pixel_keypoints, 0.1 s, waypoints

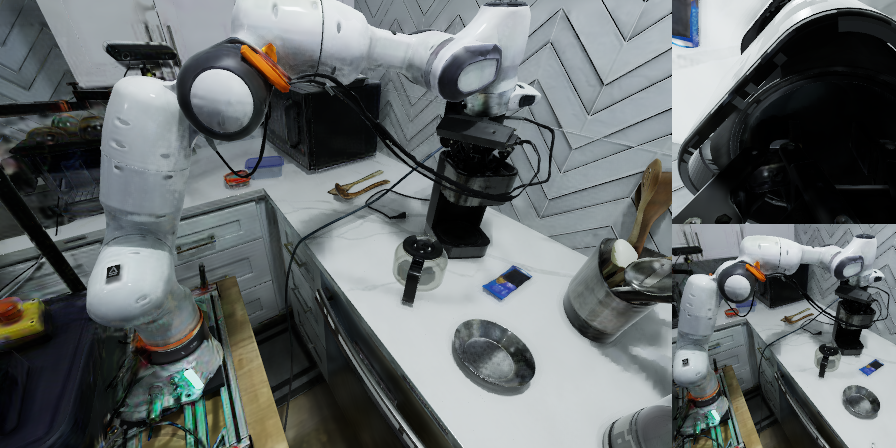R 344 -122 688, 19 69 69, -70 -40 59, 42. Camera 519, -2 -82 -57

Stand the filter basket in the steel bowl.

R644363503650435502623422507
